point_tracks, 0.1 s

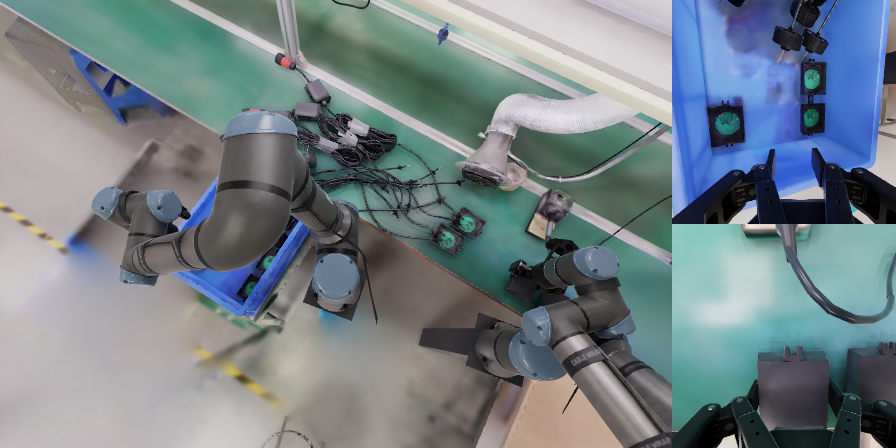R 576 175 1026, 1 30 95, 84 51 -17, 73. L -436 90 1037, 32 46 83, 79 35 -50, 44. Camera 1239, 0 -30 -96
0: (547.1, 275.1, 0.911)
1: (509.6, 272.9, 1.033)
2: (538.0, 289.4, 1.018)
10: (167.0, 236.3, 0.938)
11: (201.6, 257.2, 1.021)
12: (189.7, 249.0, 1.053)

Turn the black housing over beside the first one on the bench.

0: (541.7, 277.4, 0.933)
1: (511.5, 278.5, 1.052)
2: (527.4, 287.7, 1.043)
10: (167.0, 236.3, 0.938)
11: (201.5, 257.1, 1.021)
12: (189.7, 249.1, 1.053)
